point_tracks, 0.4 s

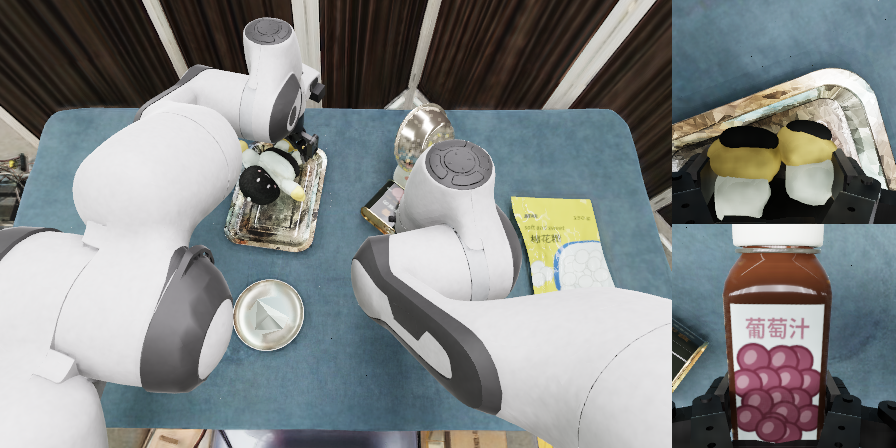R 126 59 740, 0 37 93, -7 93 -37, 45. L -99 -163 920, 0 37 93, 86 47 -19, 63. Camera 854, 1 -37 -93
0: (420.6, 233.3, 0.629)
1: (407.7, 239.8, 0.752)
2: (407.6, 275.4, 0.728)
10: (284.6, 116.4, 0.809)
11: (306.8, 158.1, 0.913)
12: (275.1, 141.5, 0.928)

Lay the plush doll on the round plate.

0: (420.6, 233.3, 0.629)
1: (407.6, 250.4, 0.745)
2: (407.6, 264.3, 0.735)
10: (277.3, 140.5, 0.699)
11: (294.8, 180.2, 0.806)
12: (276.0, 170.1, 0.814)
